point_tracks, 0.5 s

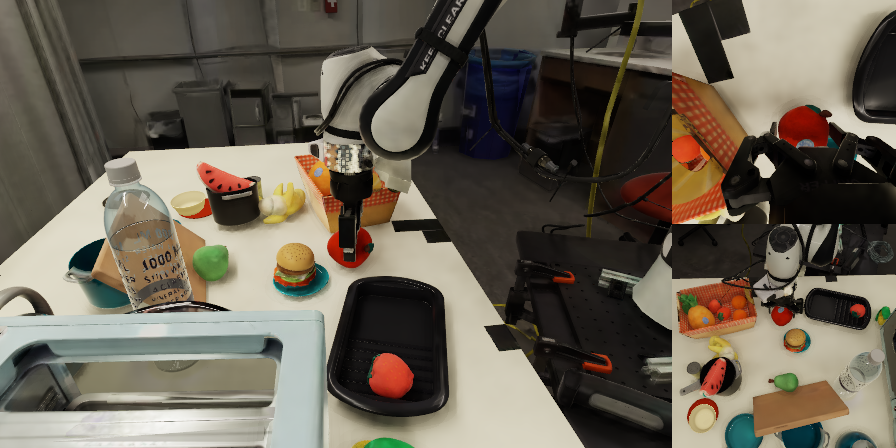R 32 45 737, 4 86 51, -15 51 -85, 88. Camera 439, -2 -87 -50
0: (351.4, 190.4, 0.676)
1: (355.6, 232.5, 0.782)
2: (349.3, 264.2, 0.691)

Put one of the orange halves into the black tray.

0: (350.8, 141.0, 0.642)
1: (354.2, 194.9, 0.741)
2: (350.9, 218.0, 0.660)
